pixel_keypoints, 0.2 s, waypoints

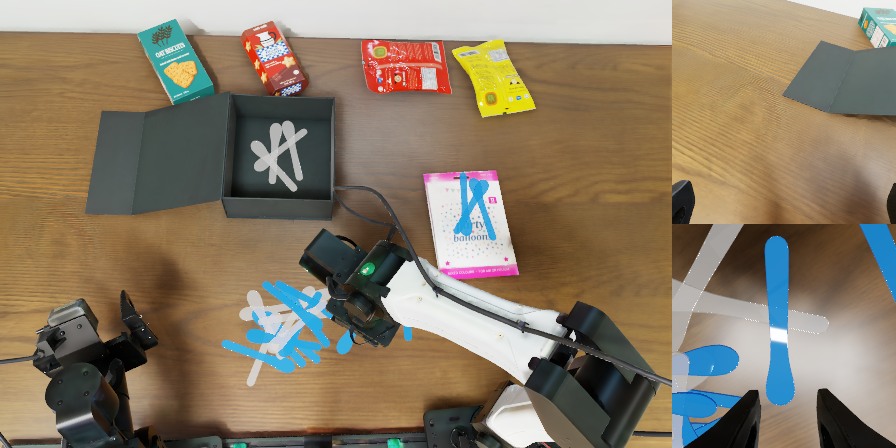R 39 149 870, -5 36 93, 85 50 -15, 28. L -331 121 774, -37 -68 64, 91 -39 12, 90. Camera 924, 7 -34 -94

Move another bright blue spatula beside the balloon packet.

R534618502510632502540659501 L269744500
